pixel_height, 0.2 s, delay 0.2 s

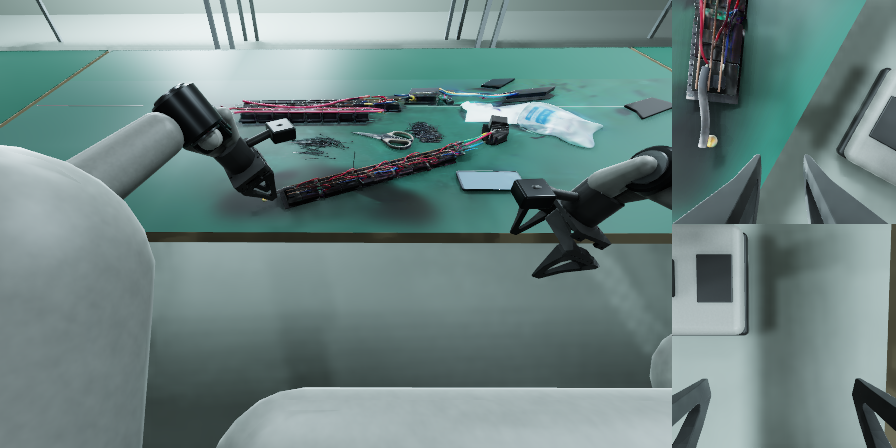R 309 415 350, -42 91 0, 1 0 100, 90. L -135 412 501, 37 91 20, 47 0 -88, 27. Base. Camera 524, -1 71 70, 100 1 0

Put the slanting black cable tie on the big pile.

R529250109500500500499 L269191112500500500499 B519495500
